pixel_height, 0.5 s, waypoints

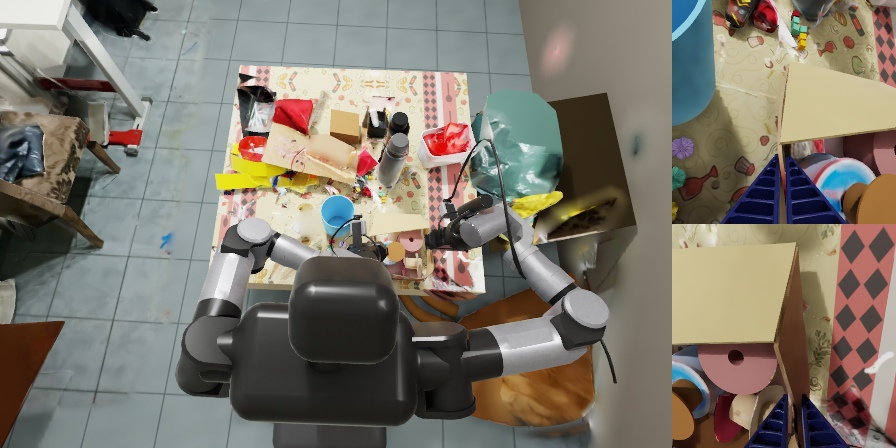R 303 1114 295, -25 96 13, 97 25 2, 13. L 122 1125 313, 24 75 61, 95 -31 1, 7. Camera 1206, 1 95 31, 100 -1 0

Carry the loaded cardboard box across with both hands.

R429251062501499499487 L370247049499500501493
